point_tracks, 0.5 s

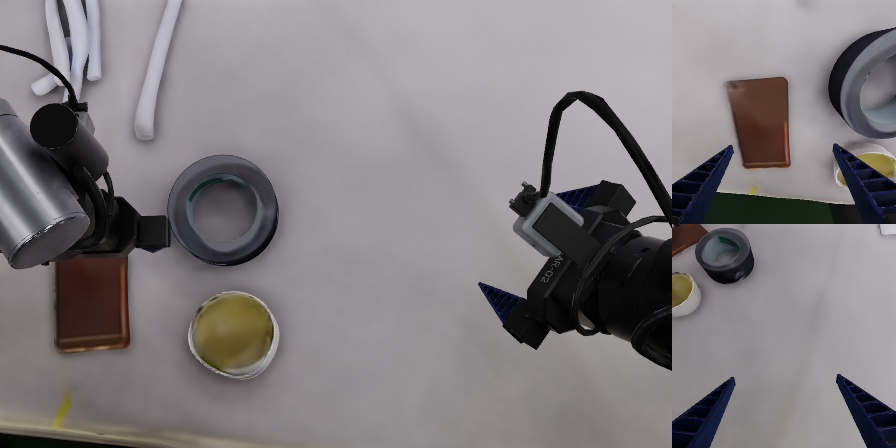R 178 20 862, -50 -23 83, 58 -80 13, 103. L -248 25 927, 0 16 99, 100 -3 1, 103. Camera 1003, 0 -17 -99
0: (608.6, 278.2, 0.762)
1: (480.8, 294.9, 0.854)
2: (550.1, 194.7, 0.870)
10: (68.7, 229.4, 0.809)
11: (160.2, 245.3, 0.928)
12: (44.4, 249.3, 0.926)

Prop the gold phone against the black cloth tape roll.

0: (608.6, 278.1, 0.762)
1: (480.7, 294.9, 0.854)
2: (550.2, 194.4, 0.870)
10: (42.2, 261.2, 0.830)
11: (135.0, 271.7, 0.949)
12: (21.4, 278.9, 0.947)
